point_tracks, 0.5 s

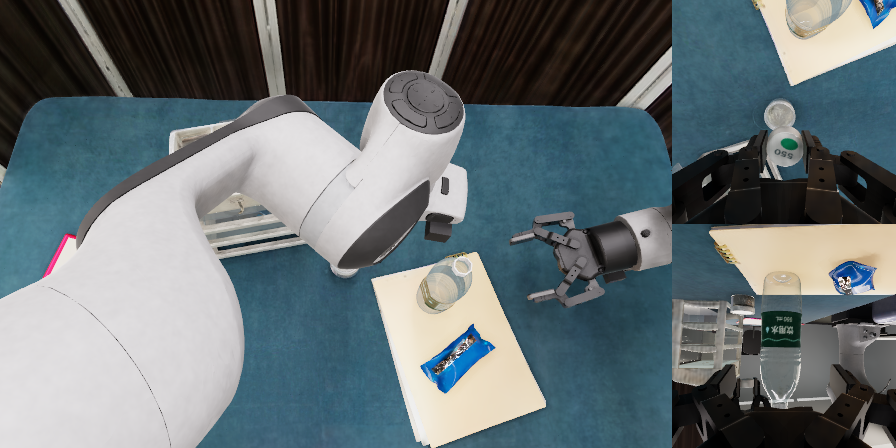R 298 71 744, -95 26 18, 19 92 -34, 85. L 50 14 687, -7 35 93, -15 92 -36, 30. Camera 857, 1 -36 -93
0: (601.7, 249.4, 0.723)
1: (512.4, 237.9, 0.762)
2: (533.8, 300.5, 0.727)
10: (383.3, 201.1, 0.575)
11: (367.9, 249.3, 0.679)
12: (372.1, 217.9, 0.696)

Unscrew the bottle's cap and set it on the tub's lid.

0: (607.8, 245.4, 0.726)
1: (518.4, 234.4, 0.764)
2: (540.7, 296.3, 0.727)
10: (359.6, 224.2, 0.674)
11: (348.8, 251.6, 0.784)
12: (353.8, 241.3, 0.791)
